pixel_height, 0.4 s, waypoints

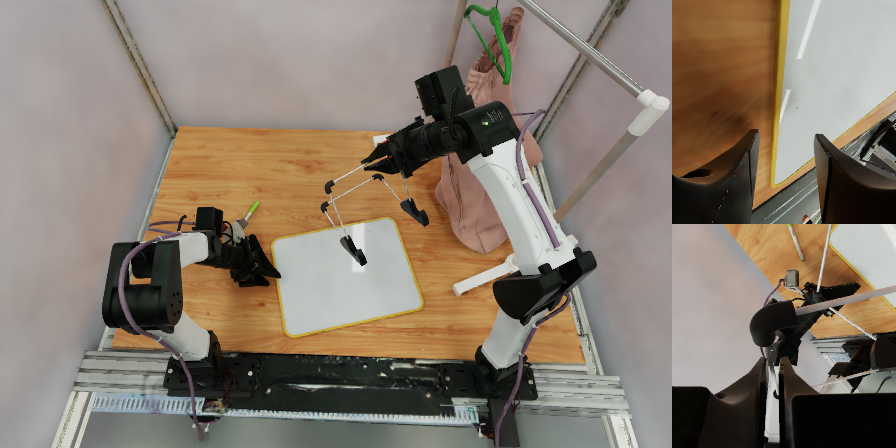R 62 594 508, -54 74 41, 42 65 -63, 3. L -176 928 424, 63 75 21, 71 -66 23, 38. Camera 963, -1 85 53, 100 1 0

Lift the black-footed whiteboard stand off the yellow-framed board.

R367174340500496500497 L267270078510502510501
